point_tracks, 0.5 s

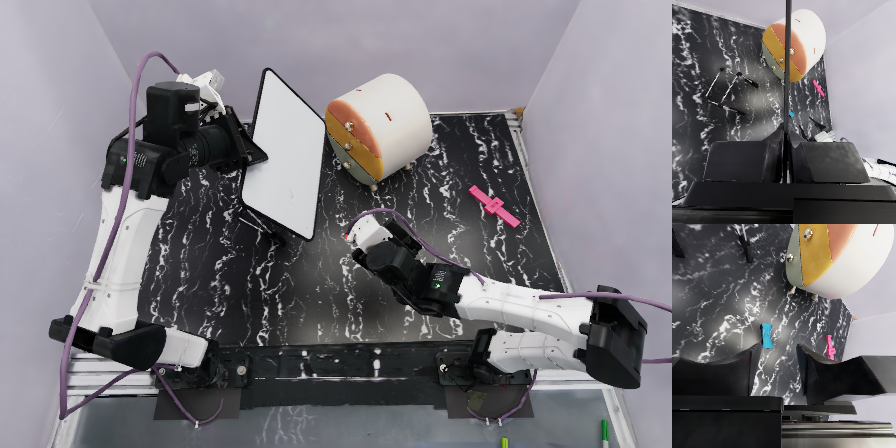R 110 40 900, -23 -52 82, 71 -67 -22, 54. L -140 -128 743, 46 -34 82, 83 -17 -54, 4. Camera 955, -1 -51 -86
0: (406.7, 277.0, 0.801)
1: (373.8, 253.6, 0.908)
2: (398.8, 231.2, 0.891)
10: (211.0, 167.7, 0.644)
11: (263.5, 151.1, 0.736)
12: (253.7, 154.6, 0.749)

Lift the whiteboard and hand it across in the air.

0: (411.1, 287.2, 0.762)
1: (378.6, 246.7, 0.855)
2: (408.4, 226.0, 0.819)
10: (263.2, 147.9, 0.622)
11: (304.0, 118.8, 0.707)
12: (295.9, 123.8, 0.719)
